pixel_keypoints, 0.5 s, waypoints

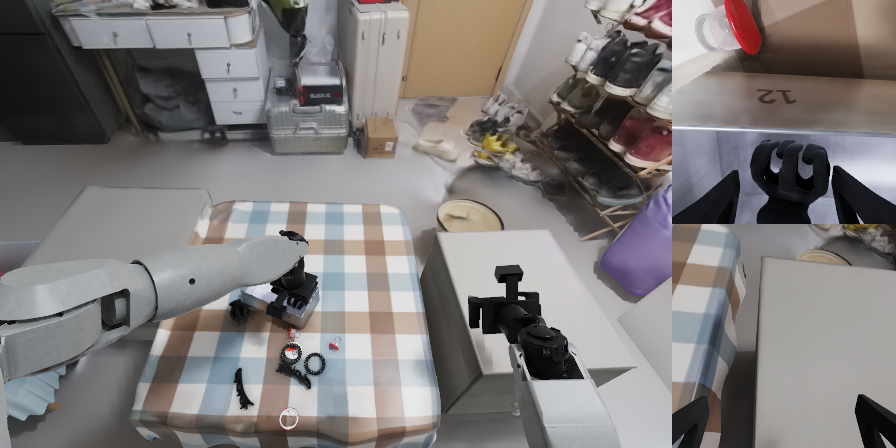R 345 164 731, 8 -20 98, 99 -9 -10, 90. L -107 201 896, -2 68 73, -93 -27 24, 56. Base. Camera 830, 2 -68 -73

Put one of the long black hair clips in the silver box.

R680651500632614499679608501 L458562450450598453474610454 B500500500
